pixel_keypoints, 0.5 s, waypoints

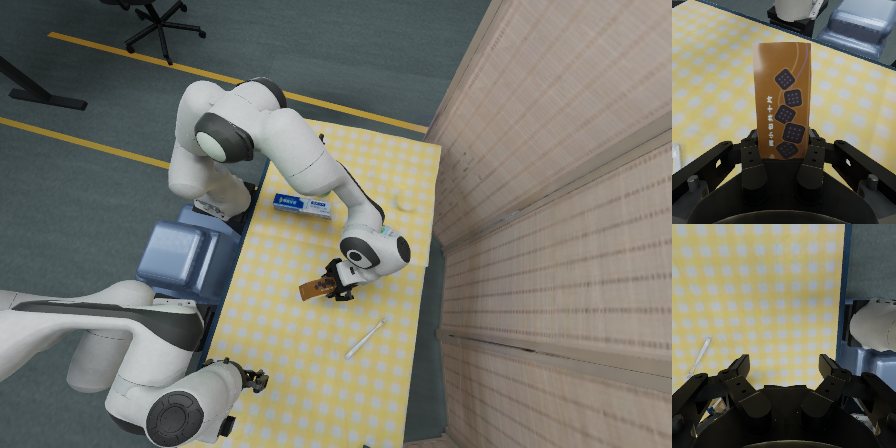R -231 359 708, -3 28 96, -97 -26 5, 85. L -27 204 940, -61 43 67, -32 -90 29, 48. Camera 1091, 0 -30 -95

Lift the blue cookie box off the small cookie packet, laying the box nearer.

L456607497452608520454620533
